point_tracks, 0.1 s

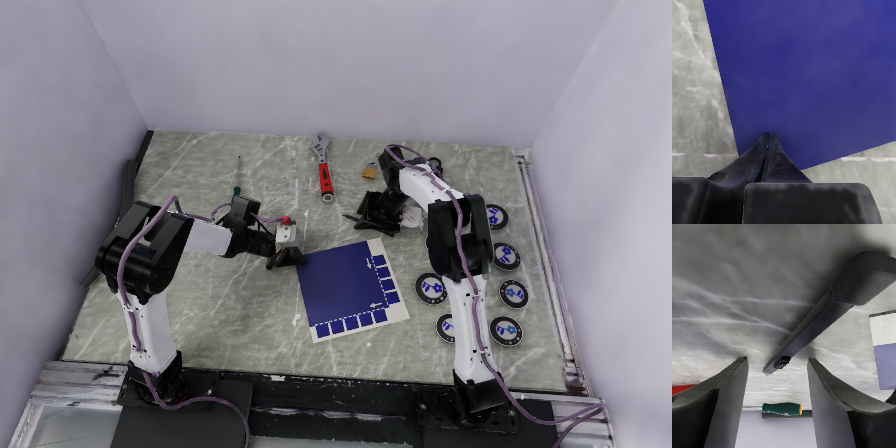R 68 -12 1081, -30 47 83, -17 83 -53, 45. L -82 90 1005, 91 25 33, -4 85 -53, 0. Camera 920, 1 -53 -85
0: (378.6, 195.7, 0.982)
1: (362.9, 209.5, 1.099)
2: (359.7, 229.6, 1.064)
10: (255.7, 249.4, 0.966)
11: (302.6, 263.9, 1.000)
12: (303.3, 256.7, 1.010)

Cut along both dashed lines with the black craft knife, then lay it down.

0: (378.8, 203.5, 1.001)
1: (363.7, 225.3, 1.104)
2: (362.7, 231.3, 1.093)
10: (253.2, 254.4, 0.974)
11: (298.6, 269.6, 1.014)
12: (299.1, 262.6, 1.026)
